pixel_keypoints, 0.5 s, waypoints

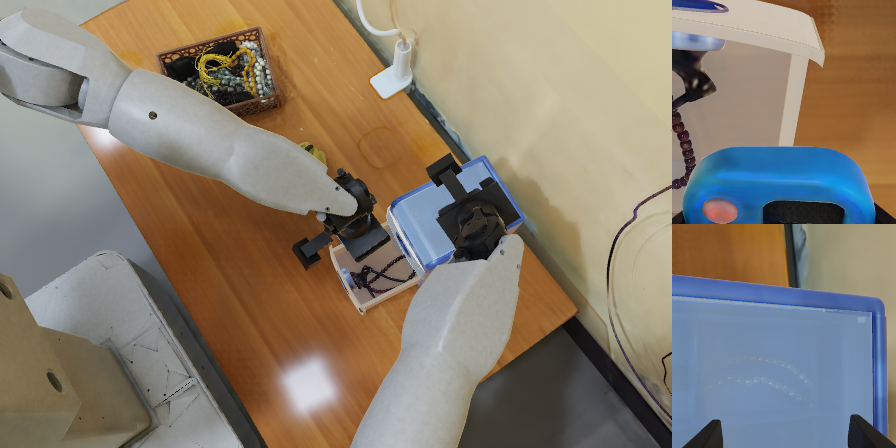R 216 -38 951, 10 -34 94, 80 -53 -28, 49. L 38 14 1024, 13 20 97, -57 -79 24, 61. Camera 1089, -2 -29 -96

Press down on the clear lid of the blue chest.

R639512516610495515648458516 L526521491523514491544569491
